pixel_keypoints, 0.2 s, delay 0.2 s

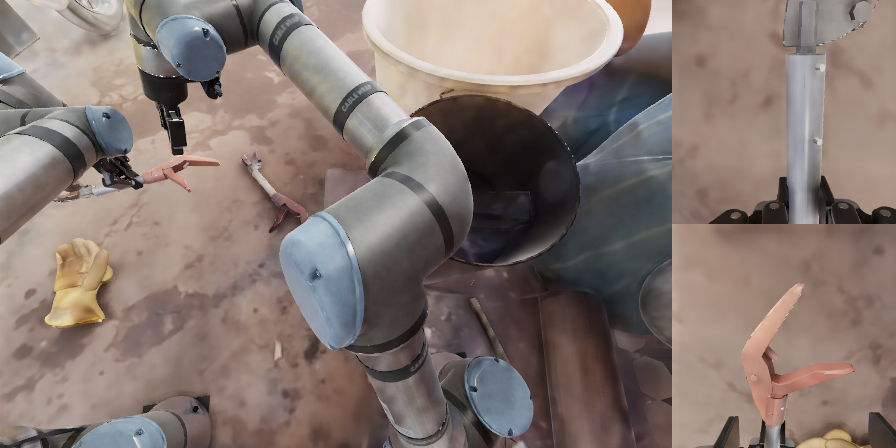R -362 -185 628, -33 56 76, 48 79 -38, 88. L -498 -106 702, 10 41 91, -37 -83 41, 22. Camera 752, 6 -46 -88

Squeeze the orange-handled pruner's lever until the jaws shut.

R322333587322372569328421570 L256388502298430495299439508
